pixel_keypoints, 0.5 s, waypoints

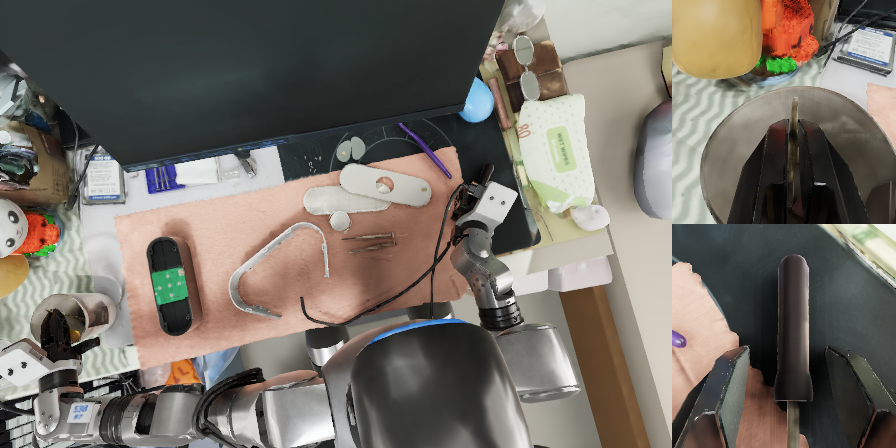R 272 -58 749, 29 -67 69, 92 39 0, 43. L -465 152 636, -42 -77 48, 89 -46 3, 4. Camera 750, 0 -8 -100

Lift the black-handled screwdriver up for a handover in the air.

R636521503625451506652467505 L225742498225632497213640497
